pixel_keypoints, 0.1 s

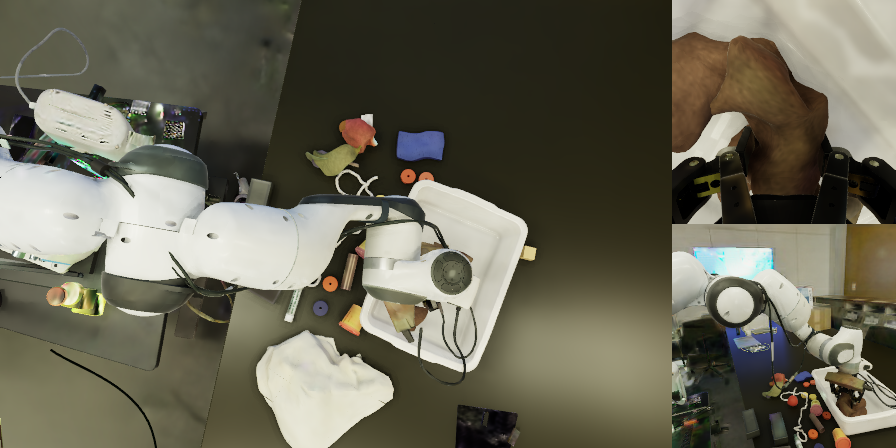R 182 127 1089, 0 14 99, -37 -92 13, 54. Camera 1139, 0 -16 -99

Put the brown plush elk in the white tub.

R591579501584592503578572499
